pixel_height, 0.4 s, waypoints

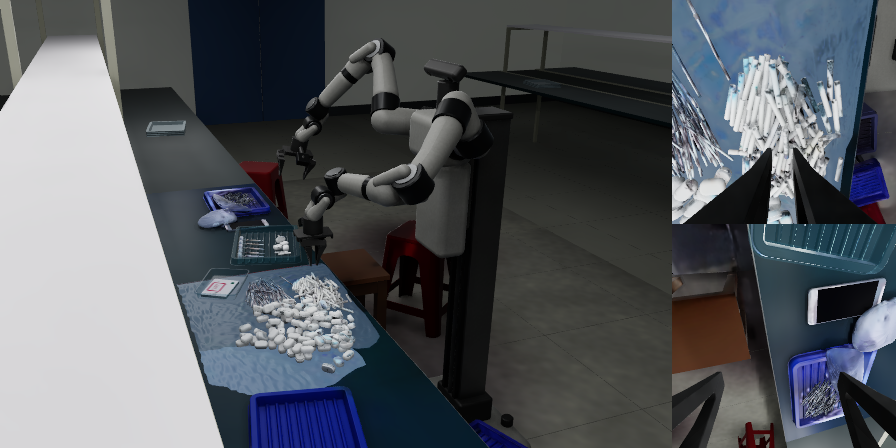R -155 635 2249, -25 97 5, -94 -23 -25, 84. L -63 739 1713, 0 100 0, 97 0 26, 15. Camera 824, 0 34 94, 100 0 0

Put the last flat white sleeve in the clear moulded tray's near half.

R292174190500500500501 L317271067500497500499
